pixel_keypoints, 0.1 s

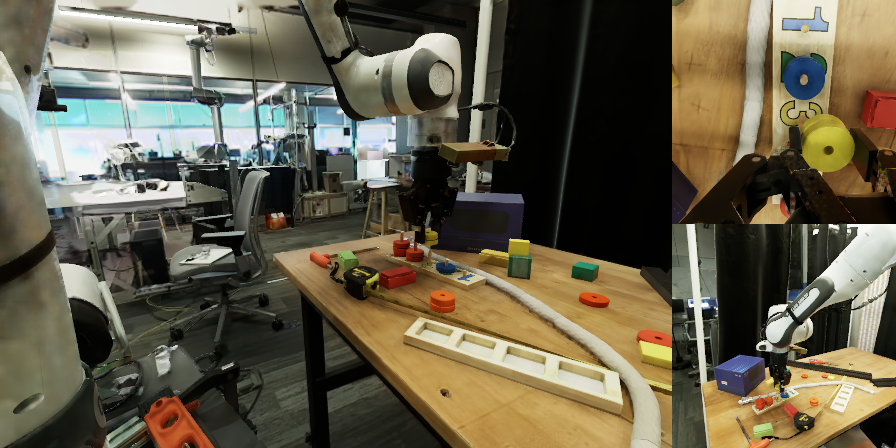R 179 23 646, 3 97 24, -83 16 -53, 36. Camera 246, -3 -98 -22

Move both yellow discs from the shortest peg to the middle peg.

R593435519595524499588527529
